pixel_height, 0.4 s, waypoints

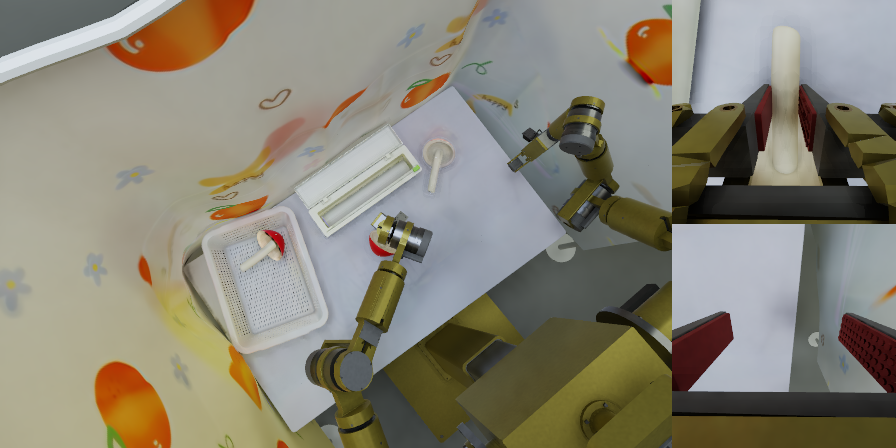R 529 1222 371, 4 100 -1, 80 -3 61, 83. L 167 1289 178, 17 97 14, 77 -4 -64, 21. Camera 1334, 0 99 15, 100 0 0

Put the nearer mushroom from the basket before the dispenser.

R524158112 L394229044500500500528
